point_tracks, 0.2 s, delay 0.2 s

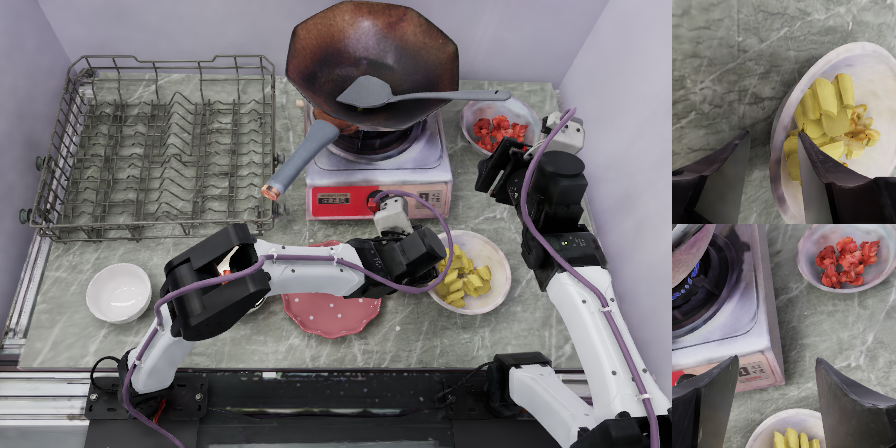R 276 -95 886, -1 -66 75, 96 21 19, 57. L 160 79 999, 37 -19 91, 86 -30 -42, 37. Camera 956, 4 -48 -87
0: (519.7, 213.5, 0.796)
1: (479.6, 162.3, 0.879)
2: (521.0, 172.6, 0.893)
10: (404.6, 284.8, 0.890)
11: (434.9, 261.9, 0.987)
12: (407.0, 269.8, 1.011)

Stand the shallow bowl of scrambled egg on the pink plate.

0: (520.3, 213.7, 0.796)
1: (480.2, 162.4, 0.879)
2: (521.8, 172.8, 0.894)
10: (404.7, 284.8, 0.890)
11: (433.9, 262.1, 0.988)
12: (407.9, 269.5, 1.010)
